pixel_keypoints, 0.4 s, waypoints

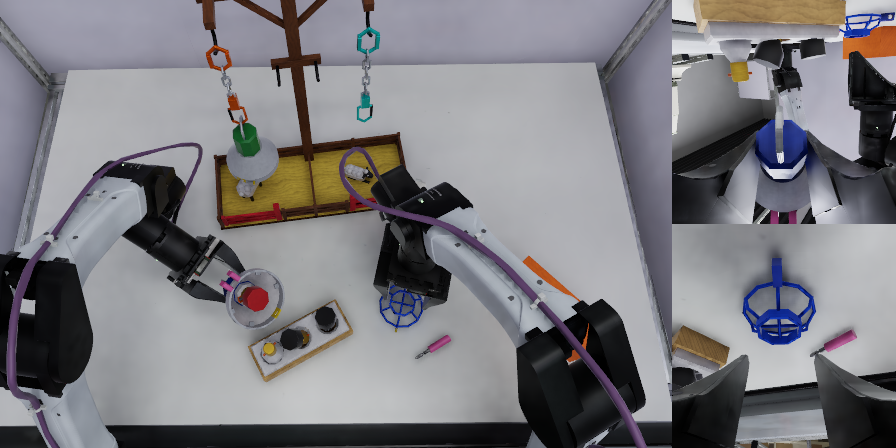R 113 113 844, 3 38 92, 97 22 -12, 59. L -143 102 795, 72 59 38, 53 -81 25, 36. Camera 899, -2 -37 -93

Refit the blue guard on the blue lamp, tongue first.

R573589543541606539590623540 L340533500409593494402609506
